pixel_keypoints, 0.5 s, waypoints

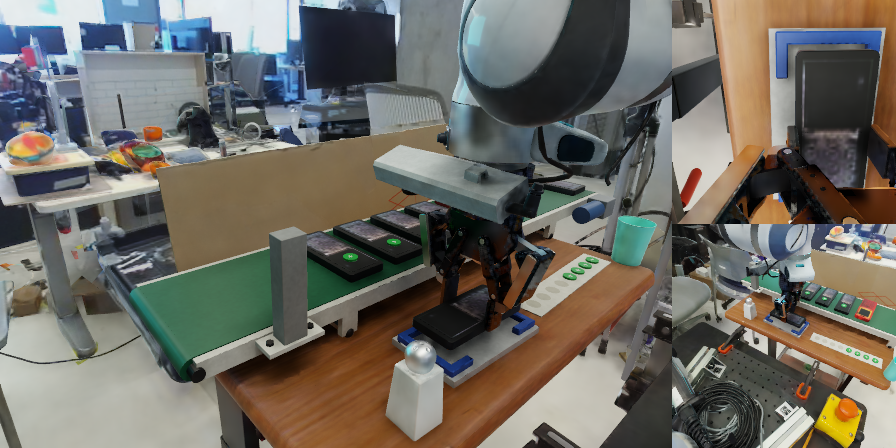R 145 92 476, -2 93 37, -61 -31 73, 53. Camera 295, 2 -93 -37

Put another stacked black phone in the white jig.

R649484501655657514613622487
